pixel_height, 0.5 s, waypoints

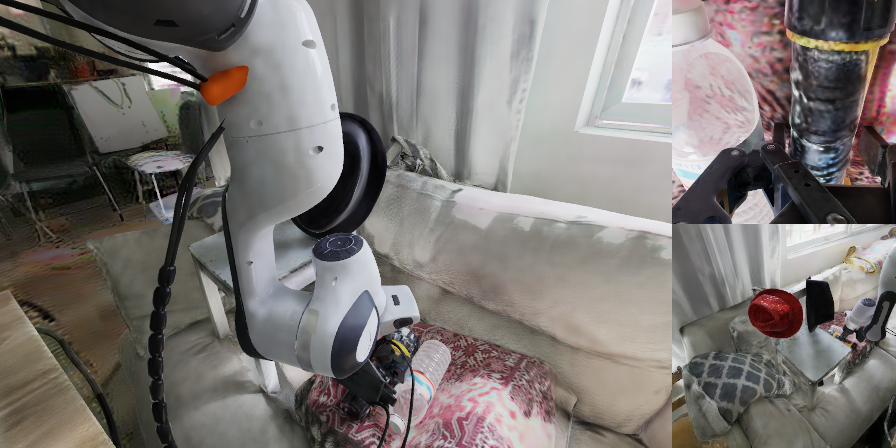R 58 551 433, 20 96 19, -76 3 65, 57. Camera 658, -3 46 89, 100 6 0

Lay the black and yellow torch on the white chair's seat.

R382371109500500500501
